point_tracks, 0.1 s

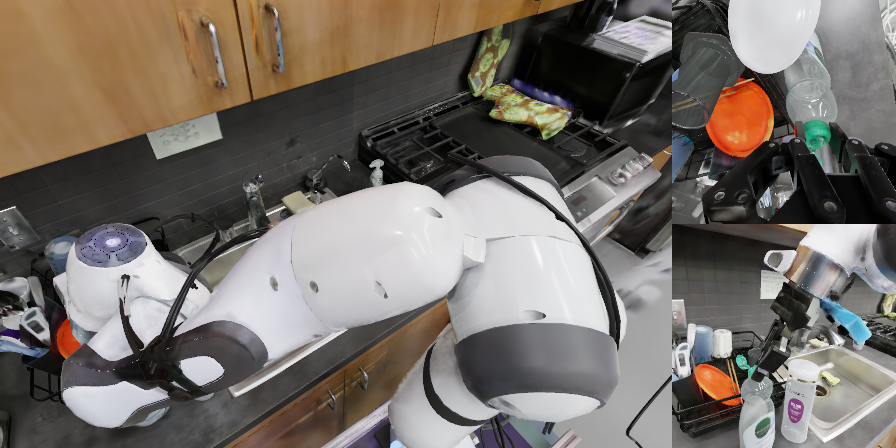R -389 242 634, -40 65 64, 6 72 -69, 30. Camera 972, 0 -69 -72
0: (107.2, 333.7, 0.557)
1: (112.0, 352.3, 0.652)
2: (101.2, 381.3, 0.617)

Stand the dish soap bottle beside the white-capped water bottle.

0: (108.5, 334.6, 0.558)
1: (110.3, 361.6, 0.642)
2: (106.0, 373.2, 0.628)
